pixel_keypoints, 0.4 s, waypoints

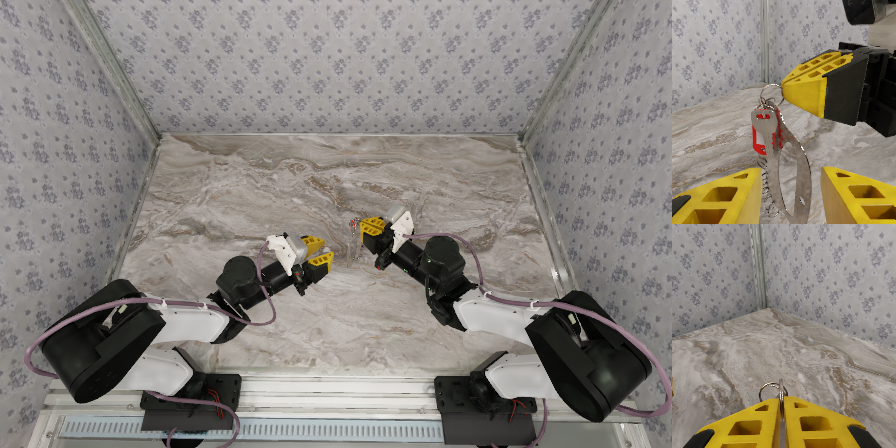R 59 2 790, -73 -55 39, 68 -62 40, 2. L -22 52 779, 84 -46 29, 54 68 -50, 28. Camera 871, 0 -53 -85

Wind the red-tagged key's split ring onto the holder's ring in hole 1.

R576546507519519483521511482 L432552525492539504485511505
